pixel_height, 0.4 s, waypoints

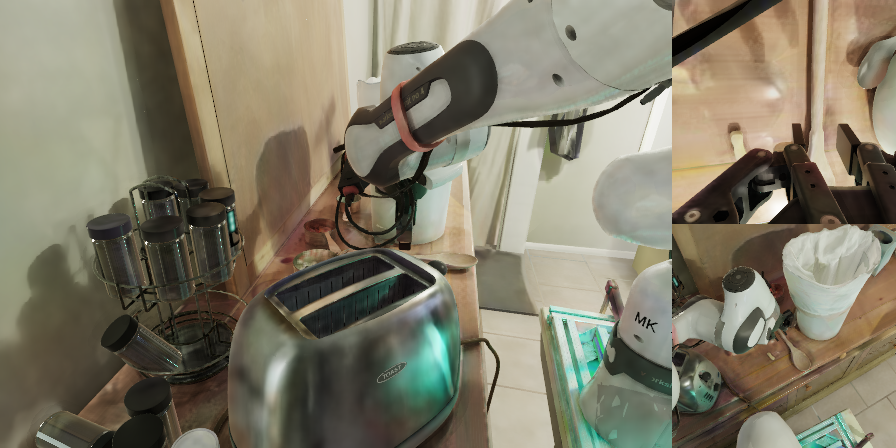R 119 361 692, 5 96 27, 20 -28 94, 30. Camera 426, -1 43 90, 100 2 0

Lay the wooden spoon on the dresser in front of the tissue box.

R406245046500500500501
